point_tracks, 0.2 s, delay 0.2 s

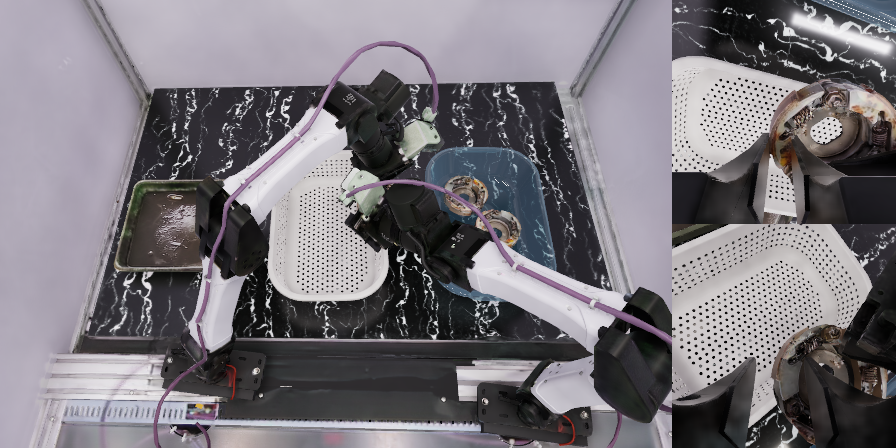R 53 -13 885, -60 -30 74, 56 -82 13, 41. L 80 -76 918, 43 34 84, 28 83 -48, 18. Camera 973, -4 -48 -88
0: (410.9, 237.6, 0.796)
1: (355.3, 230.6, 0.881)
2: (373.6, 203.6, 0.889)
10: (352.6, 155.4, 0.818)
11: (380.7, 192.3, 0.909)
12: (374.3, 176.6, 0.927)

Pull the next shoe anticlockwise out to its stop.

0: (422.7, 241.1, 0.753)
1: (366.7, 221.8, 0.840)
2: (393.1, 201.0, 0.851)
10: (351.7, 155.5, 0.816)
11: (376.9, 185.5, 0.916)
12: (372.2, 177.7, 0.925)
